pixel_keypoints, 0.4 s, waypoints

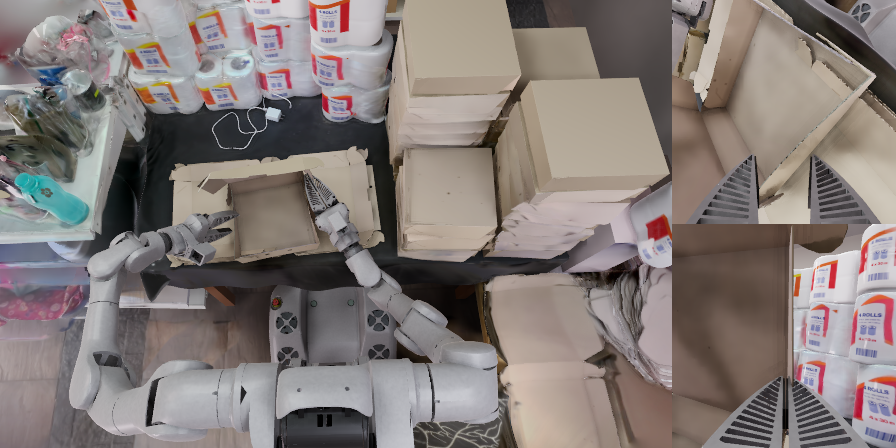R -81 -136 1341, -52 -84 16, 86 -52 5, 2. L -316 -4 1364, 51 -22 83, -44 76 47, 55. Camera 1359, -1 -36 -93

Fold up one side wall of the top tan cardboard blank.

R494482500471433500475430500 L362513498389515499398481496
